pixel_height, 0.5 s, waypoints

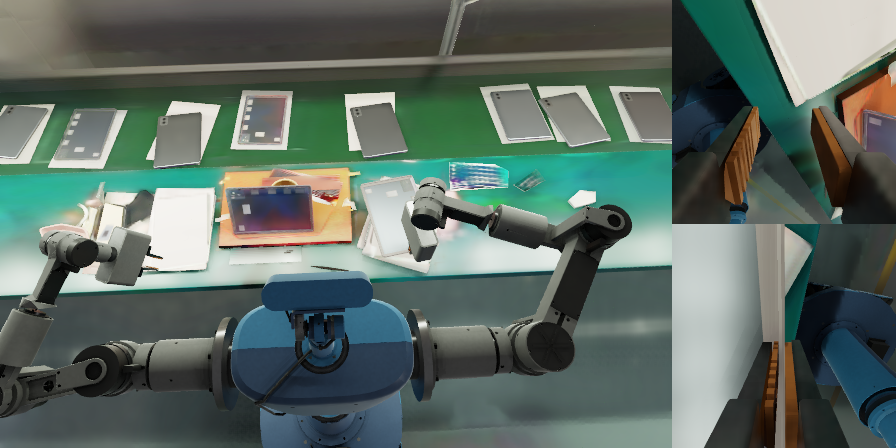R 206 1022 506, 0 100 -1, 21 -1 -98, 3. L -502 1023 468, 31 91 27, 29 -36 89, 25. Camera 1159, -1 87 50, 100 1 0

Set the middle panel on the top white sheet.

R420255200501440500497 L181252212492554529501
